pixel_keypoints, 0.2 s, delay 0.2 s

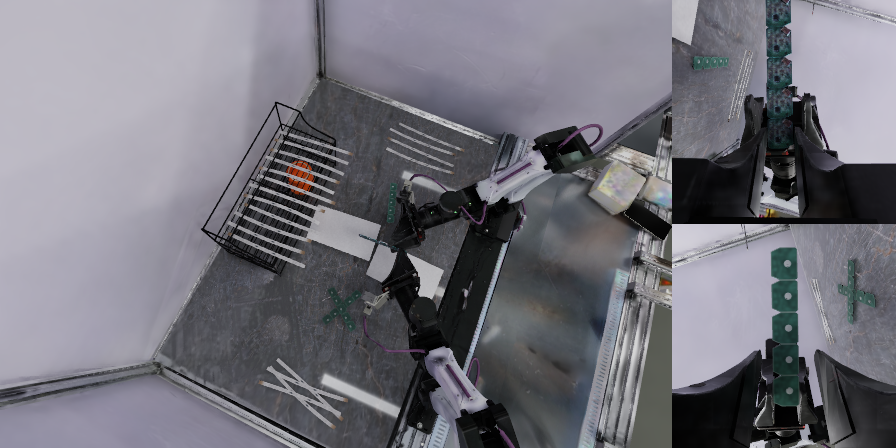R 159 52 1004, -93 34 12, 26 40 88, 50. L 175 86 983, -37 -80 47, -22 -42 -88, 23. Camera 1142, 1 -31 -95

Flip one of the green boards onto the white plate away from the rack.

R601493509558508502561523510 L584610497563549507563552487
